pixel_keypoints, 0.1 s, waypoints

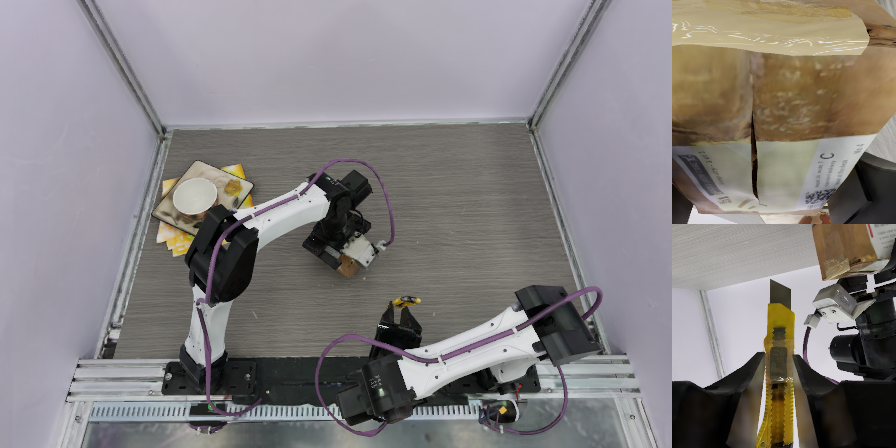R 117 171 796, 6 -33 94, -97 -25 -3, 24. L -17 39 1011, 11 48 87, -60 73 -33, 81. Camera 956, -3 -51 -86

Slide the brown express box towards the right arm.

R566687501565632500555629501 L498509467495565474511517473
